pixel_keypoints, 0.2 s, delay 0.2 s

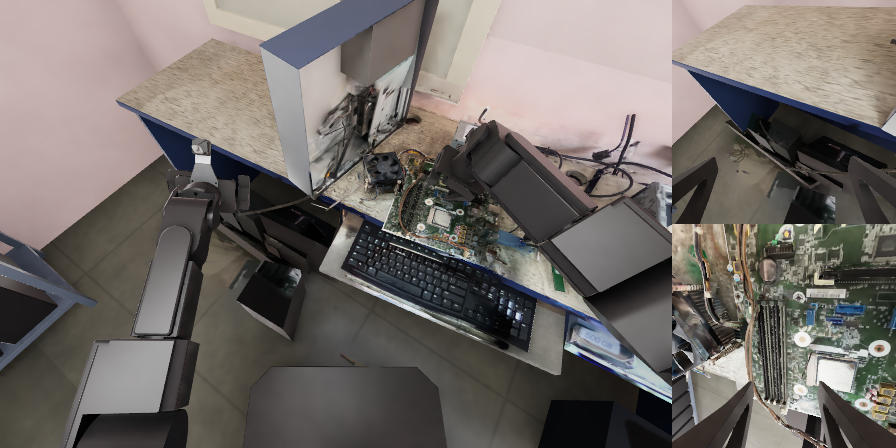R 221 -75 651, -27 34 90, 87 48 8, 50. L -249 -96 630, -9 -49 87, 99 7 14, 100. Base. Camera 603, 0 -50 -87

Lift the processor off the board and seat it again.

R630430503589467512617483495 L366469500410436499355429501 B500500500
